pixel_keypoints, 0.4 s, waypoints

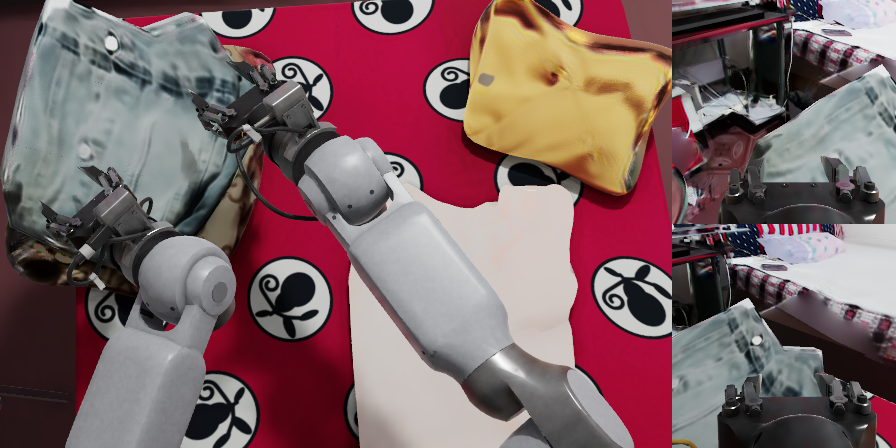R -157 -183 1326, -57 -46 67, 76 -62 22, 61. L -339 -45 1303, -62 -37 69, 68 -68 25, 61. Camera 1356, 0 -35 -94

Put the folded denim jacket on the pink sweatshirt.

R395312532326297534371244534 L272493507251413507205475508
